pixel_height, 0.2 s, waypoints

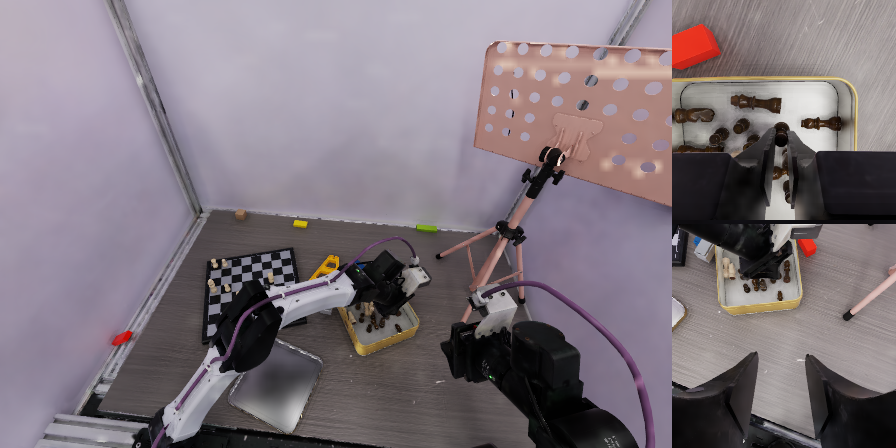R 241 561 251, -22 52 82, 97 0 26, 45. L 182 760 435, 64 73 23, 35 -1 -93, 12. Camera 828, 2 71 71, 100 -3 0

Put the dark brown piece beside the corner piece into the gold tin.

R457343266500500500501 L397312059501500498489
